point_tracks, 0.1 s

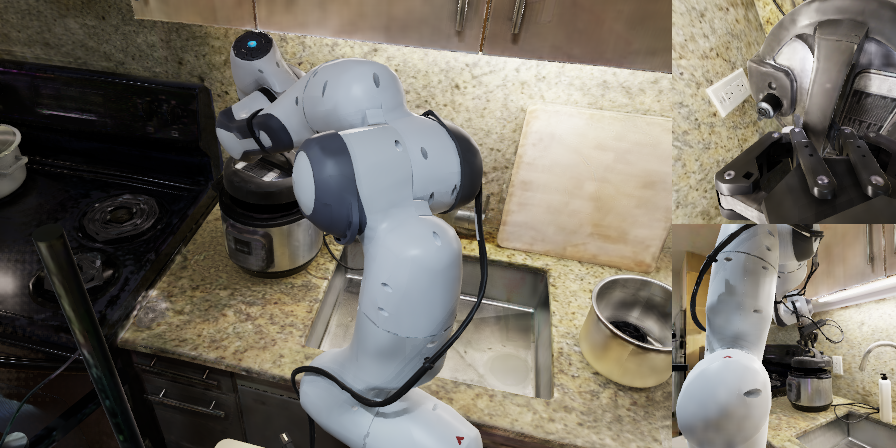R -145 -180 1239, -1 33 95, -53 80 -28, 26. Camera 1098, 0 -78 -62
0: (265.1, 115.9, 1.126)
1: (276.5, 135.5, 1.246)
2: (265.0, 151.2, 1.233)

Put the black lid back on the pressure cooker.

0: (265.3, 124.6, 1.136)
1: (272.5, 146.9, 1.252)
2: (267.5, 153.8, 1.247)
